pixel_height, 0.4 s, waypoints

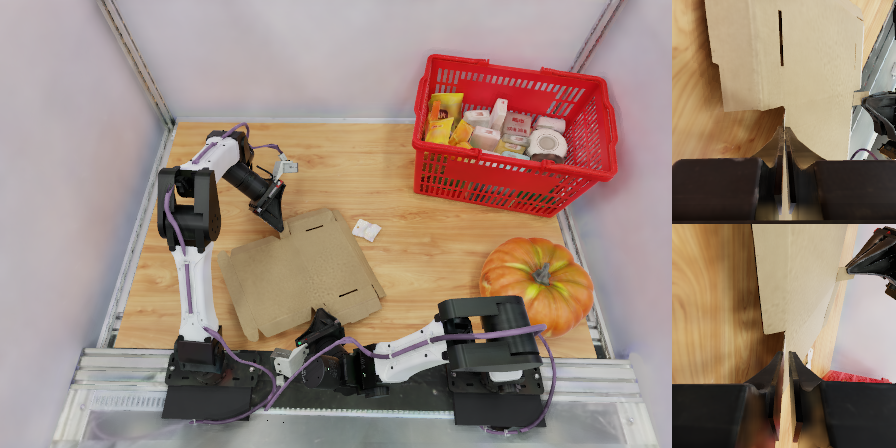R -51 890 276, -53 45 72, -8 -87 49, 8. L -152 881 507, 70 65 -29, 42 -71 -57, 1. Camera 952, -1 87 50, 100 2 0

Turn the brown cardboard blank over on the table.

R318315061500501502492 L281225071500500500499
